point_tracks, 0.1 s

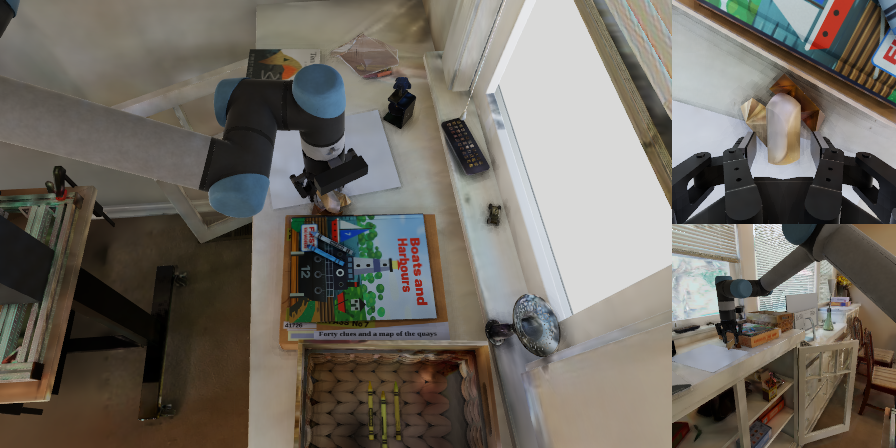R -20 -69 880, 1 45 89, -88 43 -20, 49. Camera 800, -1 -45 -89
0: (323.9, 155.7, 0.773)
1: (340.9, 183.3, 0.887)
2: (311.1, 197.2, 0.873)

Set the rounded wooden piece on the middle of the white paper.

0: (323.8, 156.3, 0.775)
1: (340.7, 183.8, 0.889)
2: (311.1, 197.7, 0.875)
